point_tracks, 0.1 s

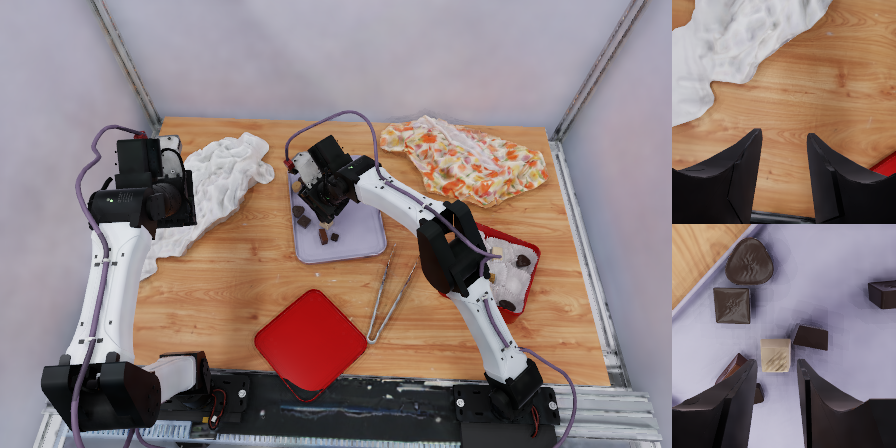R -29 -30 1098, -42 18 89, 57 -71 41, 30. L -297 -20 875, -4 -15 99, 100 -7 3, 32. Camera 976, -1 -52 -86
0: (345.8, 200.8, 0.991)
1: (317.9, 219.1, 1.087)
2: (329.8, 204.6, 1.108)
10: (161.2, 222.2, 0.756)
11: (195.7, 212.5, 0.875)
12: (168.7, 214.4, 0.874)

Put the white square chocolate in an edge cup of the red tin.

0: (346.1, 203.9, 1.000)
1: (319.0, 222.5, 1.097)
2: (330.9, 208.0, 1.118)
10: (161.2, 222.2, 0.756)
11: (195.5, 212.4, 0.875)
12: (168.9, 214.3, 0.874)
